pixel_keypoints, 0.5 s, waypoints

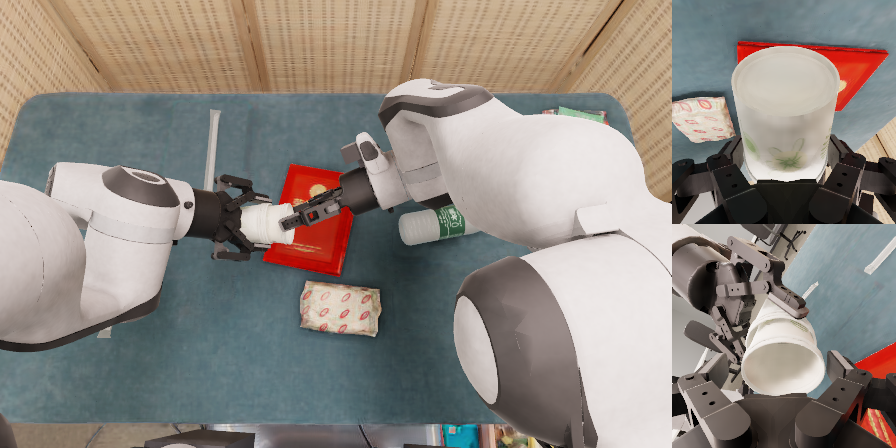R -81 -9 784, -92 35 16, 8 -23 97, 85. L -126 -1 792, 69 12 71, 0 -99 17, 71. Camera 874, 1 -36 -93

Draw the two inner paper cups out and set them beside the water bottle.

R516458503446505507459487506 L367485500
